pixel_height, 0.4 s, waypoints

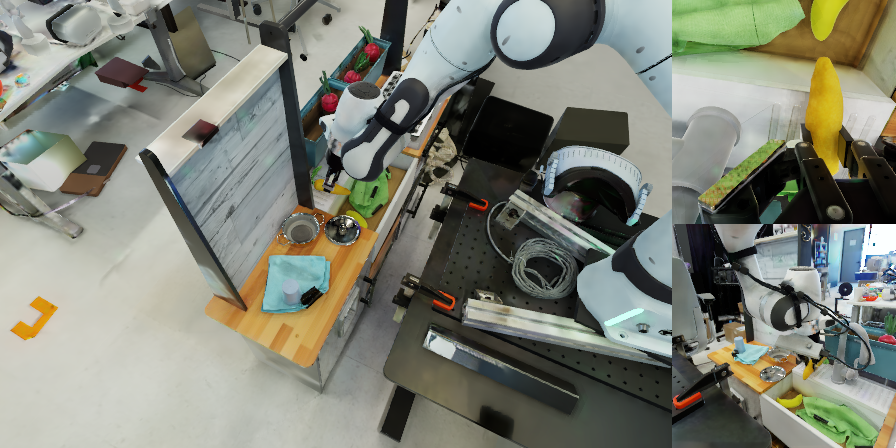R -16 825 694, -22 97 5, -29 -1 -96, 21. Camera 854, 0 83 56, 100 0 0

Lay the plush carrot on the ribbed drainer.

R327186022501500500526
